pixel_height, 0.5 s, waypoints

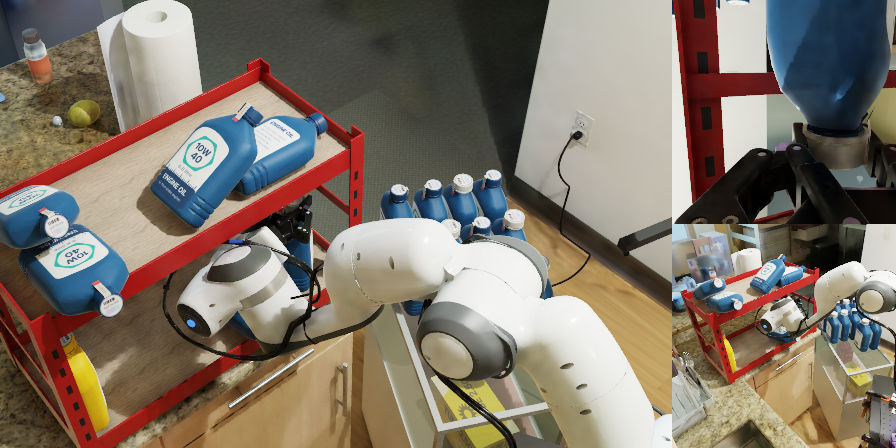R -72 1091 1122, 43 10 90, -90 0 43, 41. Camera 1315, 0 72 70, 100 0 0

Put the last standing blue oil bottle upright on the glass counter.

R302196255508499496459
